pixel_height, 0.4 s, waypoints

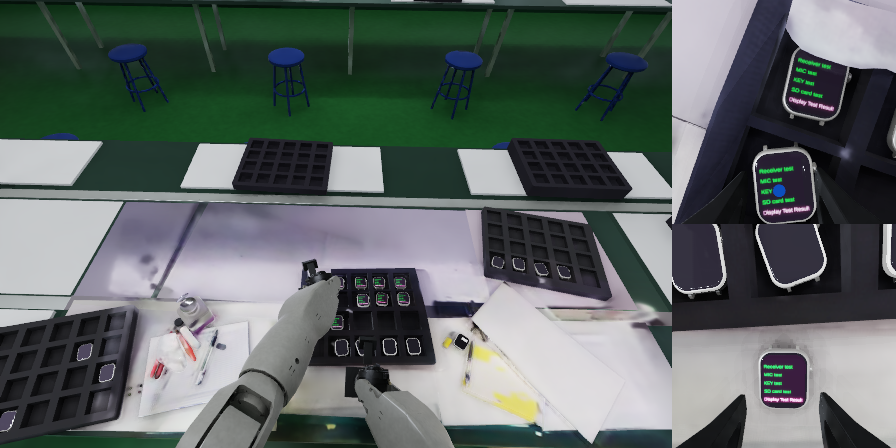R 75 932 220, -3 96 29, 100 5 -5, 45. L -58 954 463, -15 94 31, 94 3 34, 41. Base. Camera 976, 0 78 62, 100 -1 0

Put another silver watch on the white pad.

R363381044500500500499 L315298019500500500499 B500500500
